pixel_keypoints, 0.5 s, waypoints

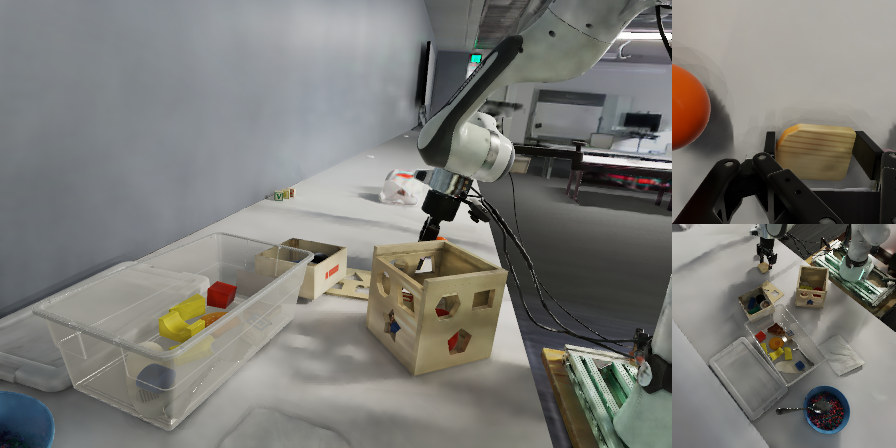R 186 86 958, -33 91 24, -22 17 -96, 68. Camera 357, 8 -96 -29

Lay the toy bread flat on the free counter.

R596483509577550488576558529
